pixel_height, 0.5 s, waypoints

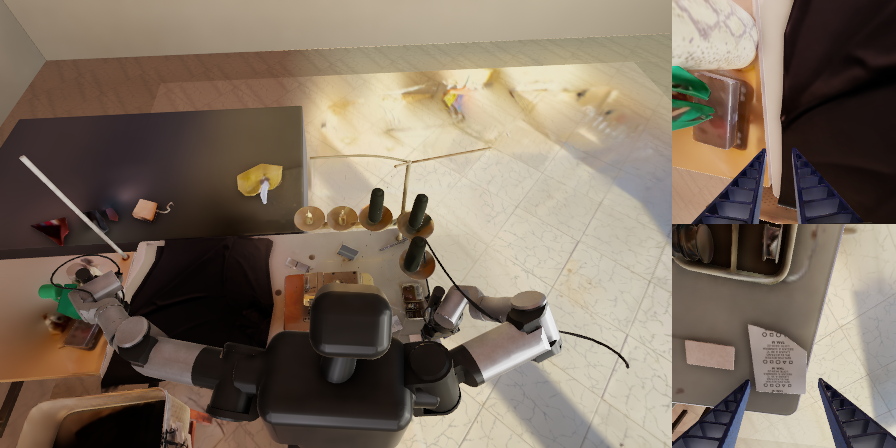R 349 1296 380, 0 100 0, 97 0 25, 64. L -780 1200 434, -32 94 13, 95 31 3, 27. Camera 1313, -1 83 56, 100 1 0

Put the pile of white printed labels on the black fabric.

R435339010500500500459 L115316113500500500501
